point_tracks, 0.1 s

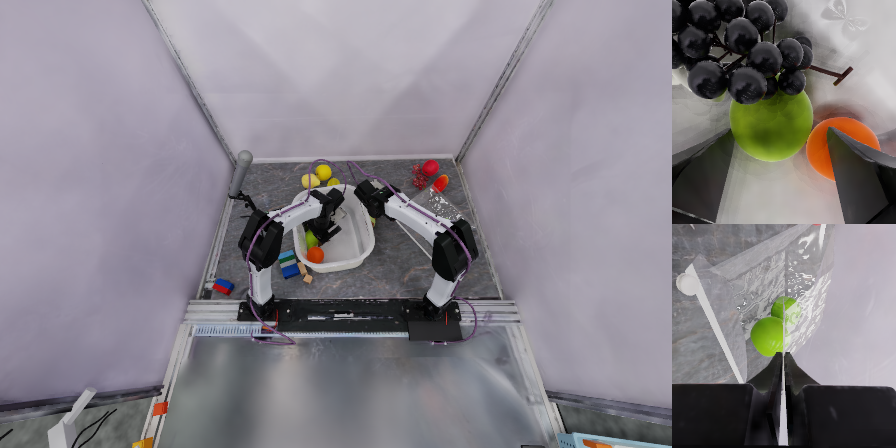R 256 -53 916, 58 -17 80, 54 -65 -53, 2. L -88 51 1005, -8 40 91, 66 71 -25, 78. Camera 957, -3 -49 -87
0: (391.9, 214.3, 0.820)
1: (402.6, 211.7, 0.922)
2: (406.6, 207.7, 0.910)
10: (314.5, 224.8, 0.896)
11: (322.2, 245.1, 0.993)
12: (306.8, 227.9, 1.018)

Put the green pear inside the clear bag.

0: (391.9, 214.3, 0.820)
1: (402.8, 211.5, 0.921)
2: (406.5, 207.9, 0.911)
10: (313.5, 225.6, 0.909)
11: (321.4, 244.9, 1.008)
12: (306.0, 228.2, 1.031)
